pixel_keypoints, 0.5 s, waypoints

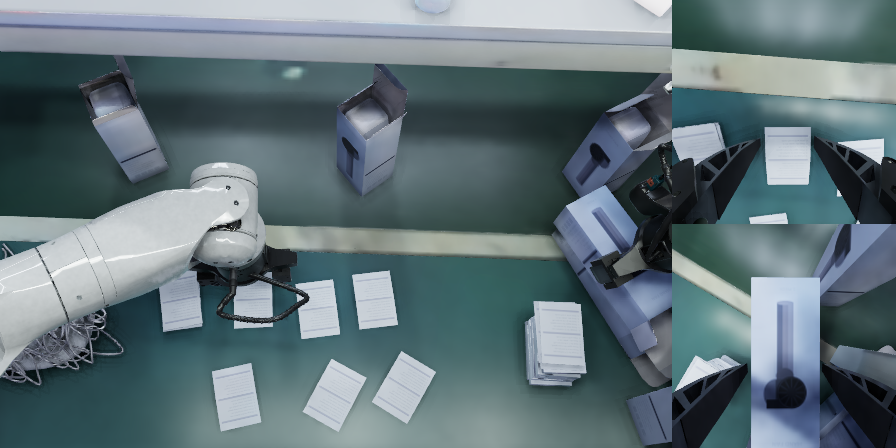R 395 47 898, -10 19 98, 88 -44 18, 89. L -126 84 990, 0 36 93, 100 -5 2, 76. Camera 969, 0 -37 -93

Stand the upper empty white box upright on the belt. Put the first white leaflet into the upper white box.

R839537516753586513819529514 L406550507447586506387590506
